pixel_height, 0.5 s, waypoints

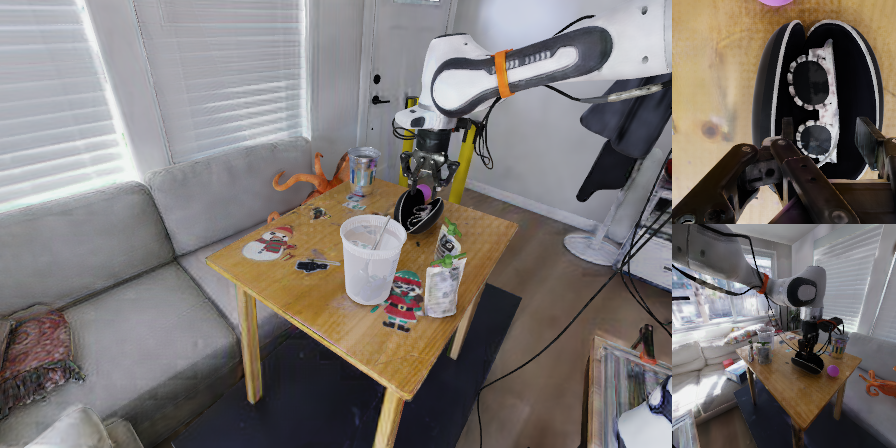R 229 384 762, 0 100 -1, 85 -1 -53, 49. Camera 468, 1 53 84, 100 -2 0

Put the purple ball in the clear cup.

R426170094500504501525
